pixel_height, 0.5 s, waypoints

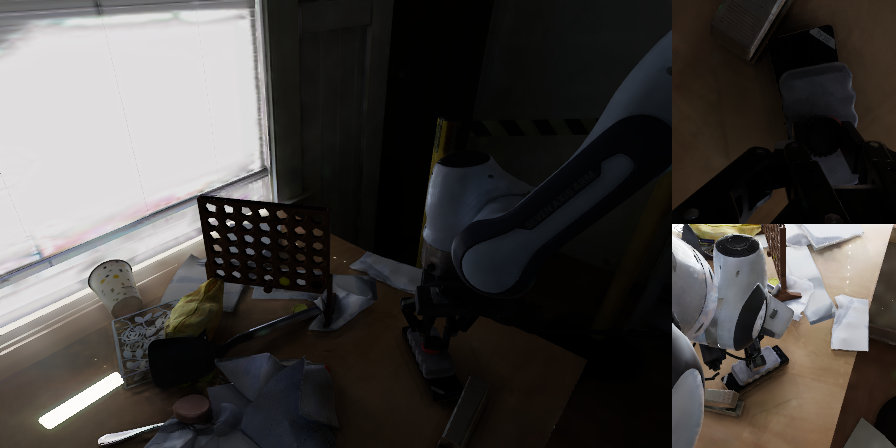R 183 579 550, 2 100 -1, -100 2 2, 31. Camera 653, 1 53 85, 100 -1 0

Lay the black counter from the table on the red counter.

R431339069502498503469
